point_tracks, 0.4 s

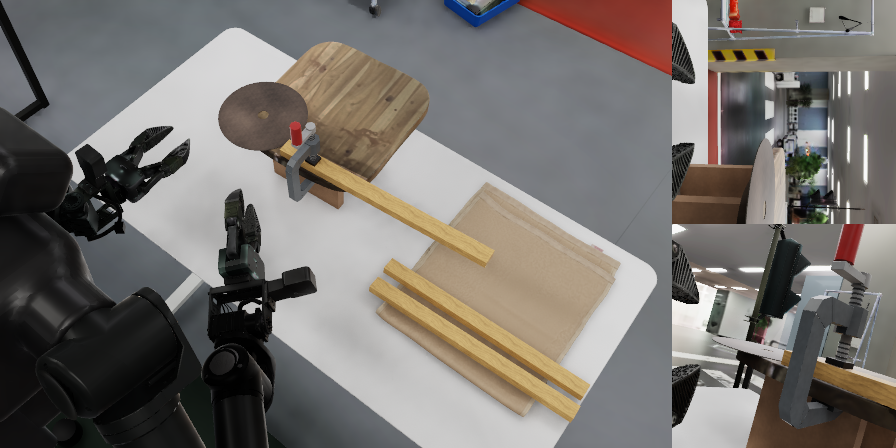R -167 -44 1284, -4 -84 54, 27 51 82, 48. L -318 -178 1441, 64 -65 41, 77 54 -36, 48. Camera 1270, -1 -54 -84
0: (241.8, 257.4, 1.219)
1: (236.3, 189.5, 1.256)
2: (250.6, 209.8, 1.312)
10: (134.2, 172.6, 1.392)
11: (190.8, 144.4, 1.429)
12: (167.8, 127.9, 1.453)

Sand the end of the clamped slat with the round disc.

done
